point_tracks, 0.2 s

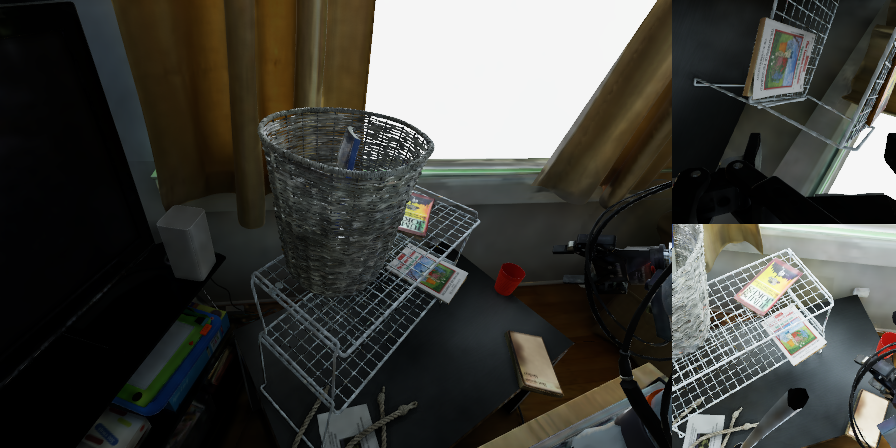R 482 89 705, -68 8 73, -52 -75 -40, 88. Camera 869, 6 -79 -61
0: (632.1, 265.7, 0.617)
1: (563.8, 281.8, 0.727)
2: (551.5, 246.9, 0.683)

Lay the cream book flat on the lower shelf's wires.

0: (649.1, 279.9, 0.623)
1: (576.0, 293.0, 0.729)
2: (568.5, 259.9, 0.679)
